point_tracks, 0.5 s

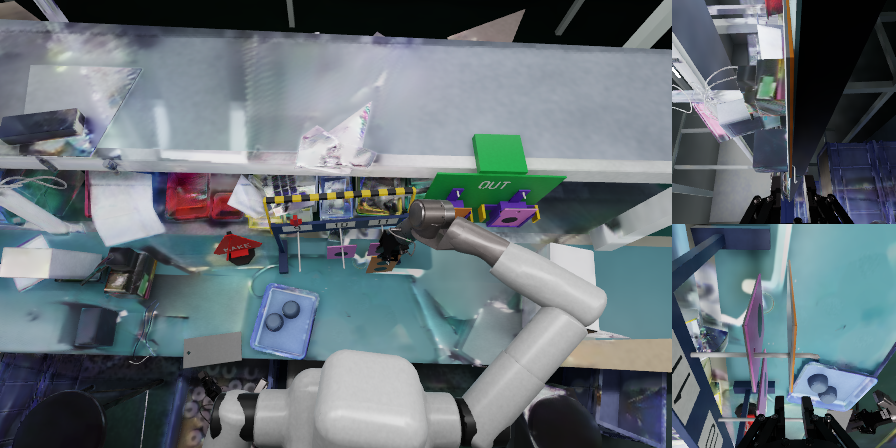R 128 82 1016, -34 39 86, 9 92 -38, 15. L -418 478 1116, -64 -71 29, -2 40 92, 21. Camera 1222, 2 -39 -92
0: (401.5, 237.5, 0.914)
1: (379.8, 246.6, 1.023)
2: (381.5, 258.3, 1.010)
10: (224.4, 408.3, 1.081)
11: (205.6, 375.5, 1.134)
12: (201.5, 375.4, 1.097)

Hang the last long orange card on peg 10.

0: (401.5, 237.6, 0.914)
1: (379.8, 246.5, 1.023)
2: (381.5, 258.5, 1.009)
10: (216.9, 397.4, 1.091)
11: (198.6, 365.5, 1.145)
12: (194.2, 365.1, 1.106)
